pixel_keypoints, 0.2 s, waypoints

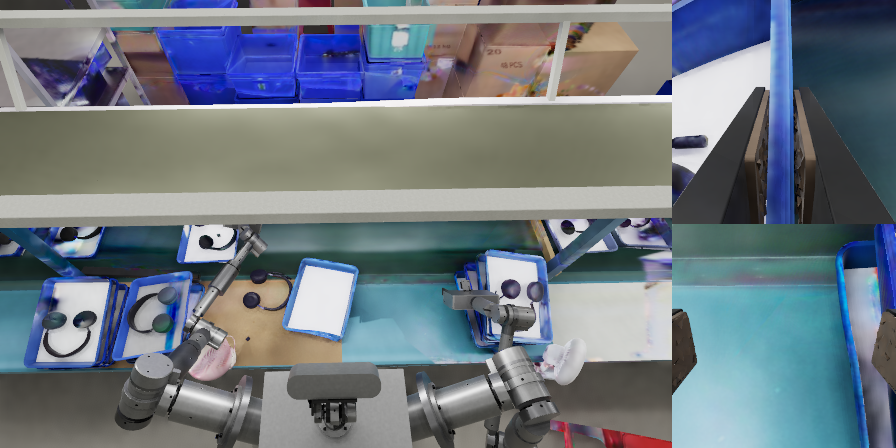R 425 241 1265, -5 -1 100, 100 0 5, 78. L -426 -32 1586, -32 -23 92, 91 21 37, 8. Camera 1375, 0 -54 -84

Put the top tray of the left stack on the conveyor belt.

R633612500 L408502511408493509405492512
